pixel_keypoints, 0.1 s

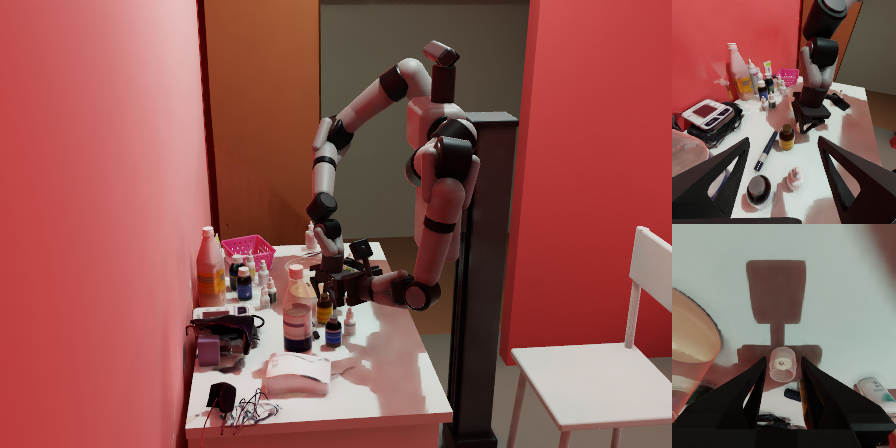R -21 204 1884, -10 96 26, 72 25 -65, 42. L 17 138 1702, -57 -5 82, 81 -20 55, 84. Camera 857, 0 -94 -34

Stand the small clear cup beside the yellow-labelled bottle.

R497554499483612500501625497 L538597500526578501488597499
